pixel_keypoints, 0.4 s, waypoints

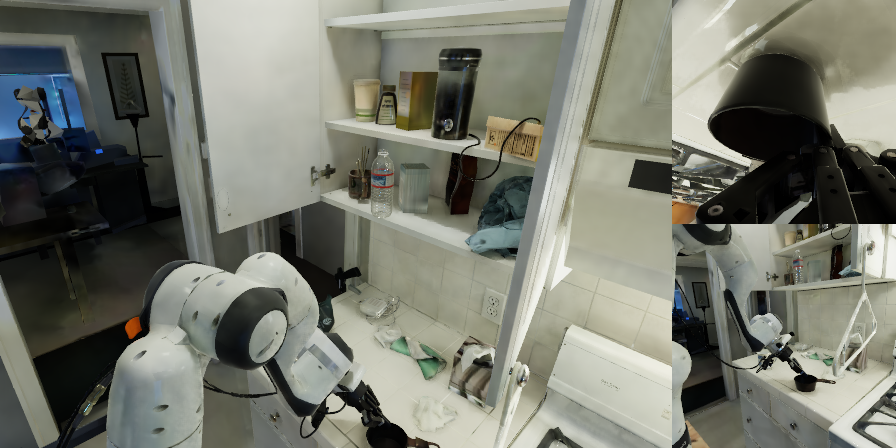R 124 505 981, 64 74 18, 2 -26 97, 4. Camera 895, 0 -92 -39

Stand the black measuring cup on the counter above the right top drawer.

R518751500548802505547794497
